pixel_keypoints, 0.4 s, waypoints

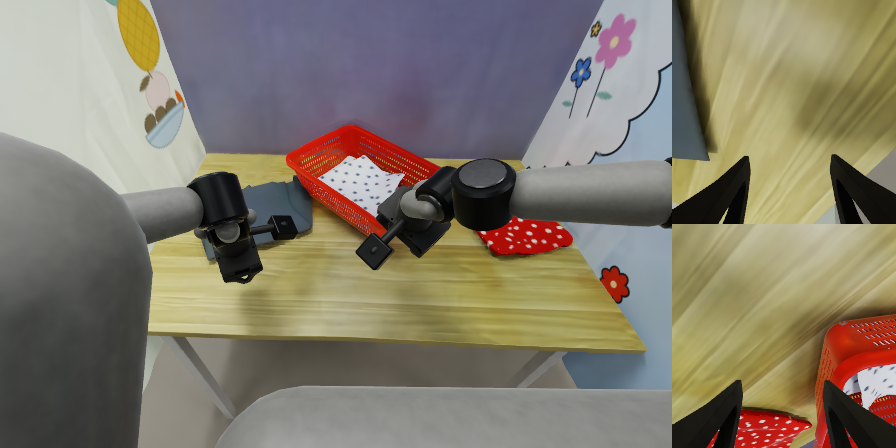R 125 28 601, 3 45 89, -68 -65 35, 51. L -180 83 635, -7 57 82, 41 77 -49, 52. Base. Camera 595, 0 -70 -71

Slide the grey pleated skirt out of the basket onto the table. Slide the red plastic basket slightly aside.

R582474501584545499553503502 L395513501412591497401541502 B519498498
